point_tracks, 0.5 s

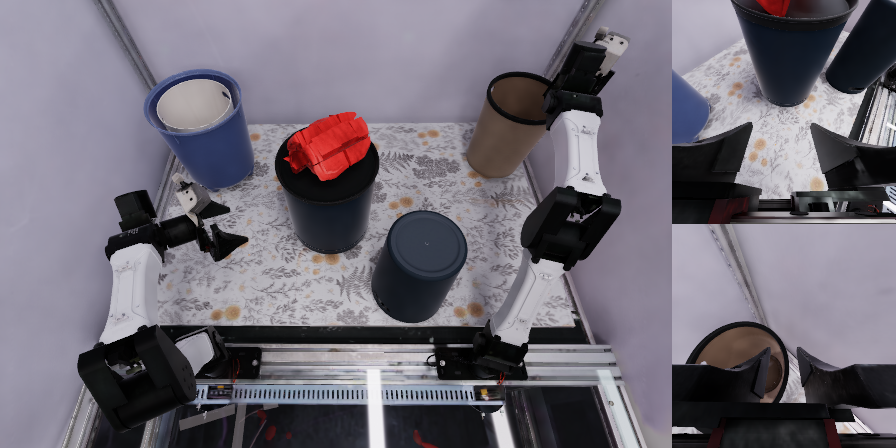R 572 -315 823, 67 -44 60, 71 60 -36, 43. L -233 -2 775, 81 -33 49, 56 70 -45, 91. Camera 858, -2 -51 -86
0: (559.3, 105.0, 0.751)
1: (560.9, 87.5, 0.834)
2: (585.9, 99.6, 0.812)
10: (178.6, 241.9, 0.716)
11: (243.9, 240.8, 0.750)
12: (223.2, 206.6, 0.800)

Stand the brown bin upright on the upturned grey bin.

0: (554.6, 113.5, 0.775)
1: (554.8, 98.1, 0.863)
2: (578.5, 109.8, 0.841)
10: (178.6, 241.9, 0.716)
11: (243.9, 240.8, 0.750)
12: (223.2, 206.6, 0.799)
